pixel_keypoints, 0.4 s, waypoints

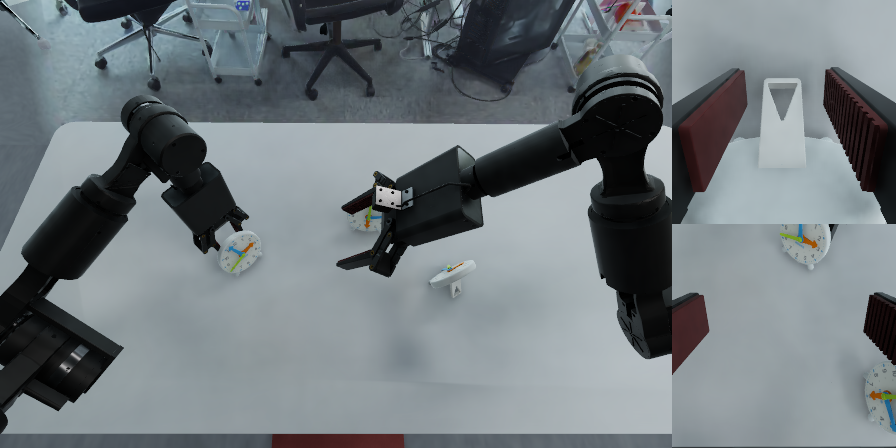R 12 21 563, -64 30 70, 8 -88 46, 86. L -222 45 777, 6 51 86, 69 -64 33, 45. Camera 740, 1 -46 -89

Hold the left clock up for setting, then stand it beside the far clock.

R567483500 L378490508402529497394538516
